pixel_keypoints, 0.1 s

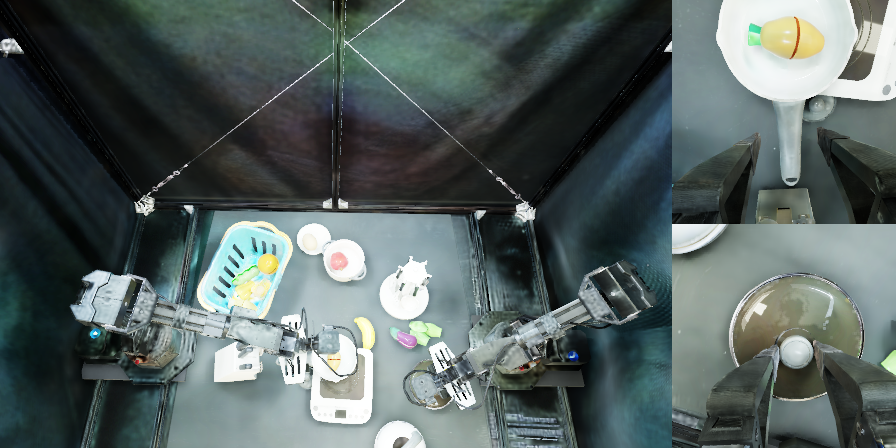R 250 401 1128, -25 52 82, -39 -82 41, 26. L -82 323 1100, 23 41 88, 10 89 -44, 45. Camera 1240, 1 -44 -90

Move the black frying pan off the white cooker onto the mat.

R621719504600742509596731499 L451684505468715506466680503
